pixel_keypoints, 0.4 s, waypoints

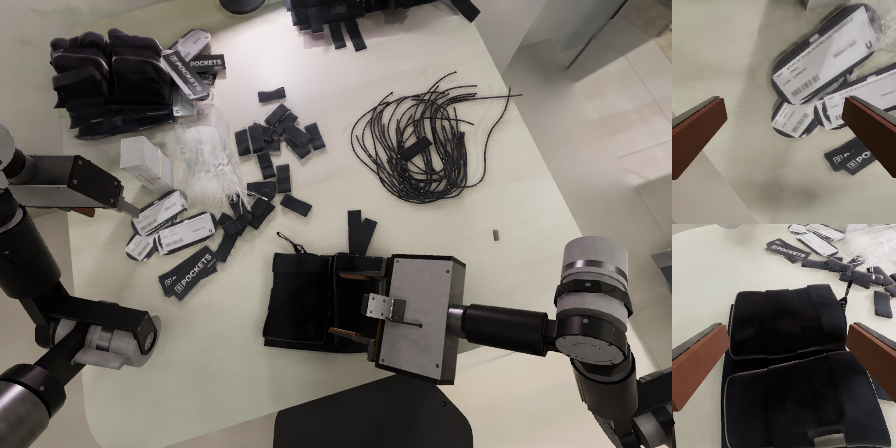R 12 114 522, -76 2 65, 19 -95 25, 74. L -382 -21 611, 8 28 96, 100 1 -9, 74. Camera 640, -6 -27 -96

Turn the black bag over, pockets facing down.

R557625611484654590497566587
